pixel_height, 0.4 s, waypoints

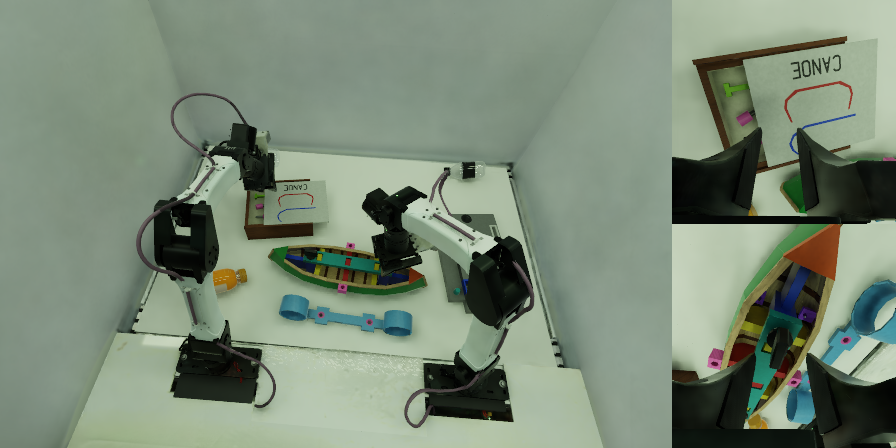R 145 830 440, 17 99 3, 21 -1 -98, 53. L -183 802 676, 21 81 55, 98 -20 -8, 36. Camera 944, 2 83 56, 100 -2 0

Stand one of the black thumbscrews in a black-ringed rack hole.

R388263113501507495501 L268187142
